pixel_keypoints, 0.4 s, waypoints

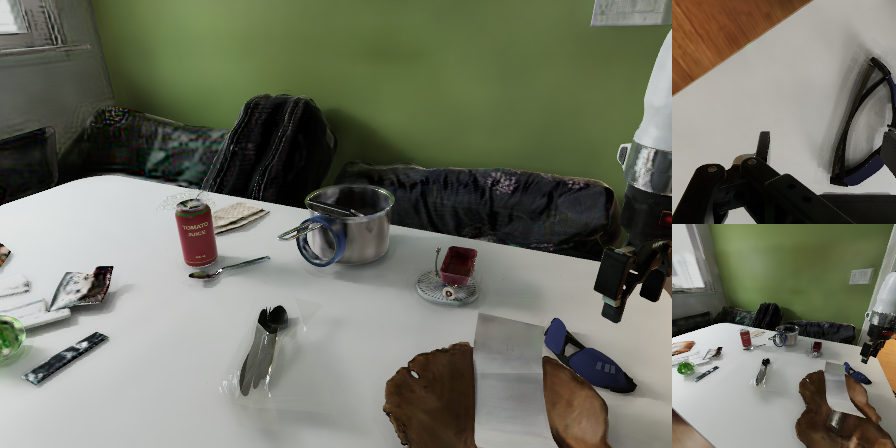R 382 109 580, 4 91 42, -87 23 -43, 82. Camera 431, -3 -91 -42

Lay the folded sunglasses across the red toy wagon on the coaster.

R775521495782631483725659505
